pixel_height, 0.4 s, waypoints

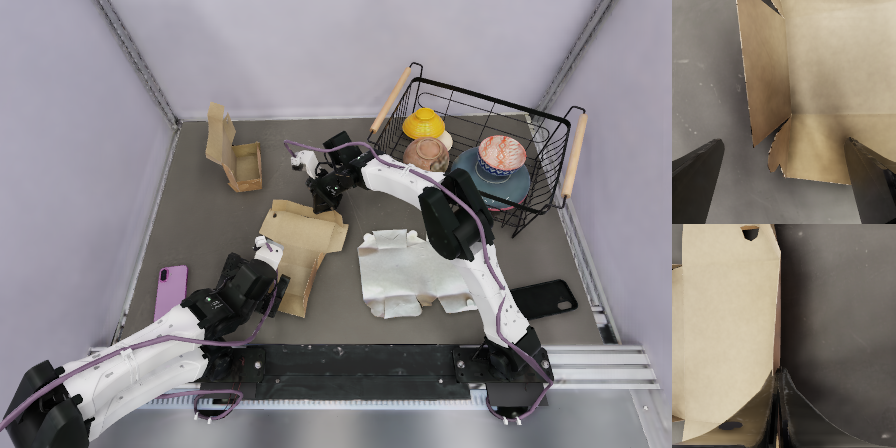R -85 813 498, -74 67 1, 26 27 93, 2. L -223 811 282, 0 74 67, 90 28 -32, 90. Camera 850, -3 87 48, 100 4 0

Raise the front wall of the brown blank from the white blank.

R314208039500501500498 L256288027501500497501
